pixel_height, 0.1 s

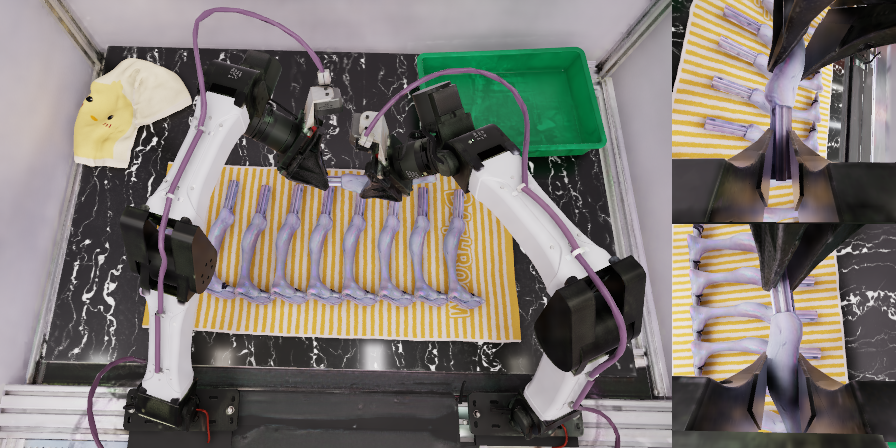R 57 753 314, -81 59 3, 11 10 99, 27. L -15 744 322, 83 50 -25, 9 -55 -83, 16. Camera 911, 1 95 31, 100 -1 0

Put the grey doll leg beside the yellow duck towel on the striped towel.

R366184160501500501473 L324178167500500500528
